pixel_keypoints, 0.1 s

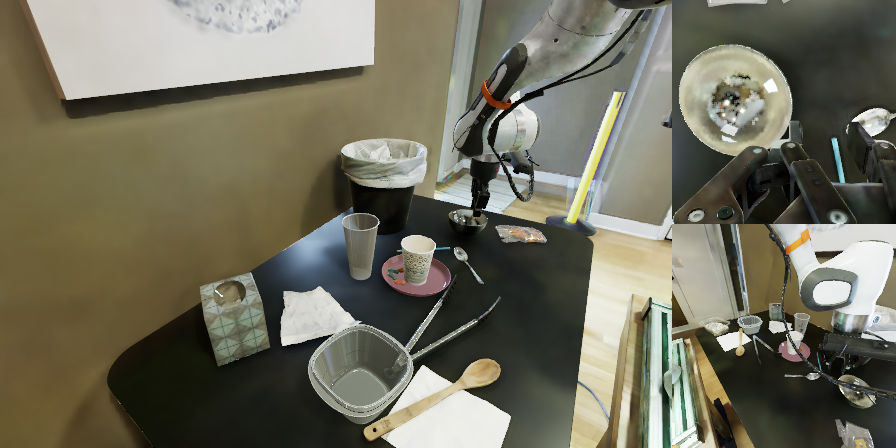R 420 -44 973, 7 82 57, -20 57 -80, 39. Camera 568, -4 -88 -47

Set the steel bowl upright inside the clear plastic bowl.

R643431532634477527637489536
